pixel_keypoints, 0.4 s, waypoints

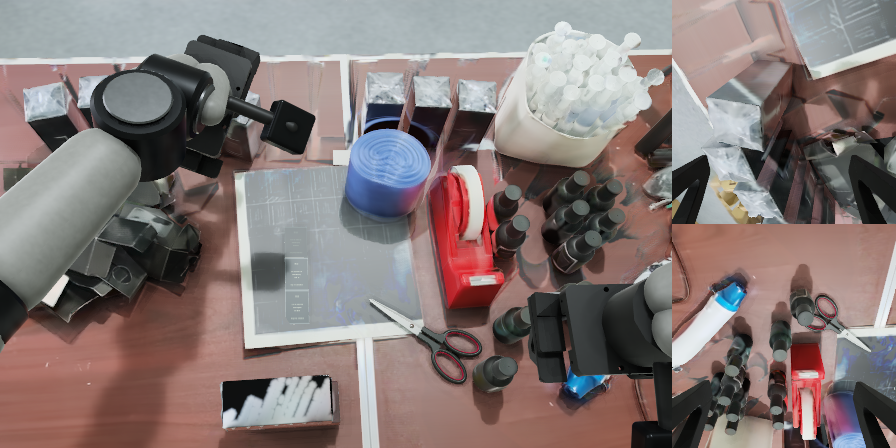R 217 106 531, -4 35 94, -100 2 -5, 89. L -134 -116 689, -6 7 100, -33 94 -9, 89. Camera 745, 4 -36 -93

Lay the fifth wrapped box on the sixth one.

L375272502370390502406250501
